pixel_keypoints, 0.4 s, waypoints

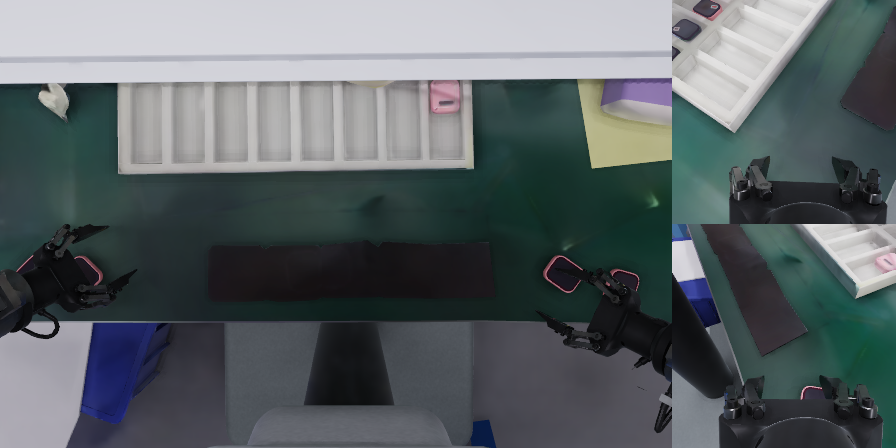R 301 95 914, -53 -28 80, 40 -91 -6, 65. L -306 37 916, 42 -30 86, 54 84 3, 72. Camera 967, -2 5 -100

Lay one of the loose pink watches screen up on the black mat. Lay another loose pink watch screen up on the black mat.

R827661505733634501770556502 L157660510249630509200558510
